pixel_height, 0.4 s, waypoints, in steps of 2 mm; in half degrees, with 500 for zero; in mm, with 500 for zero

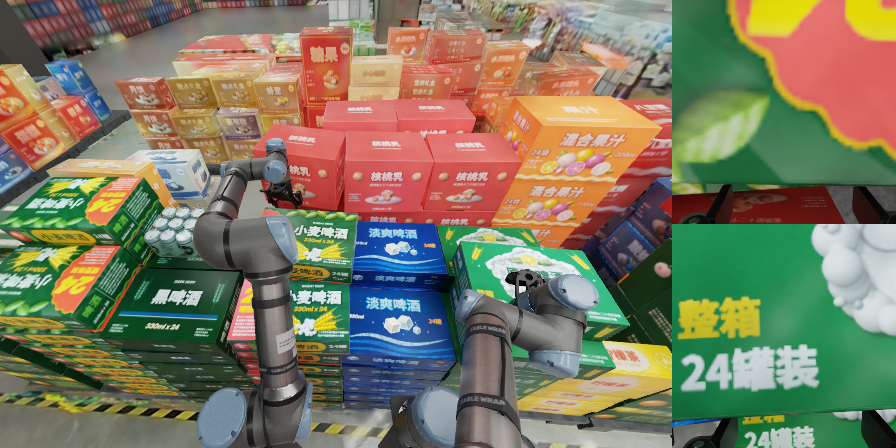R 477 782 360, 5 96 26, 98 0 -19, 87. L -240 791 877, -1 100 -8, -99 0 12, 87. Camera 1865, -2 71 71, 100 3 0

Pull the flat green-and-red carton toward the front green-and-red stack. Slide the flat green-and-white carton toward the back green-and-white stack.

R498308552504505499501 L287211537499499500500
